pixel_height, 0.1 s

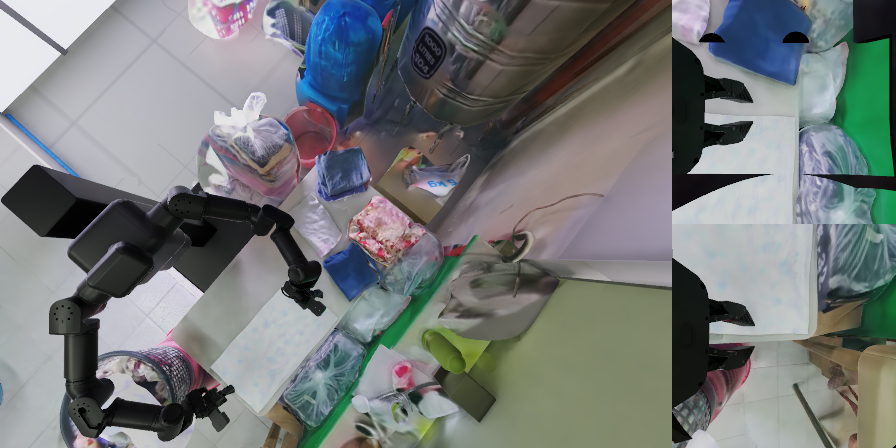R -483 1380 -631, 15 95 -26, -67 -10 -74, 42. L -81 1371 -208, 29 94 -20, -62 3 -78, 38. Camera 1438, 1 99 11, 100 -1 0

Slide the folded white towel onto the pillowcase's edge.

R224394099495498491538 L313292088512501499501
